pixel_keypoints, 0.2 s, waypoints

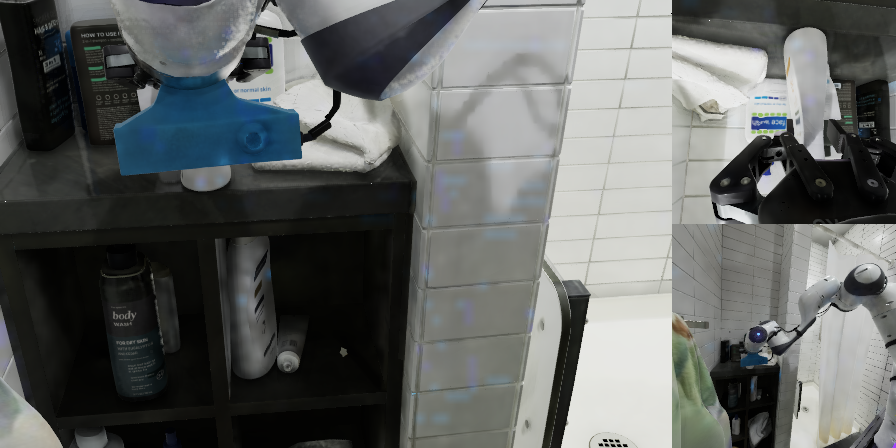R -140 -140 683, -18 1 98, -98 10 -18, 45. Camera 599, 0 -88 -47

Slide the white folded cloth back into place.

R361263399395305418327311416
